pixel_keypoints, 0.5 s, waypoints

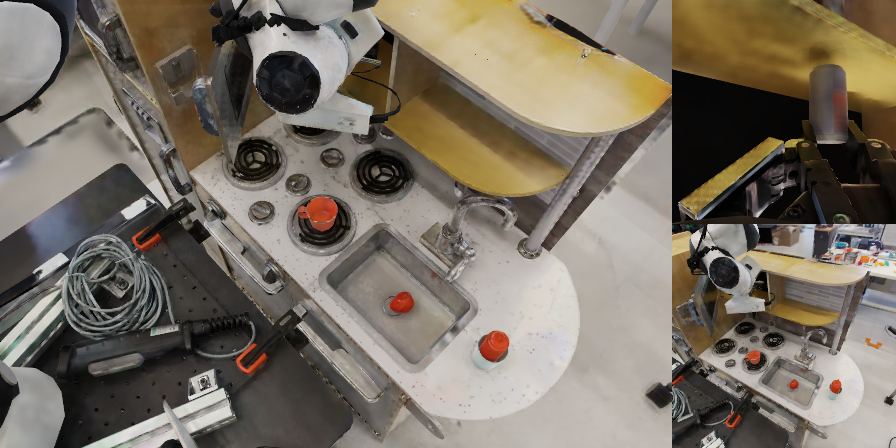R 9 -293 849, 16 -42 89, -98 -15 11, 27. Camera 897, 0 -50 -87

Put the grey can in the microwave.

R496243523515230522500227519
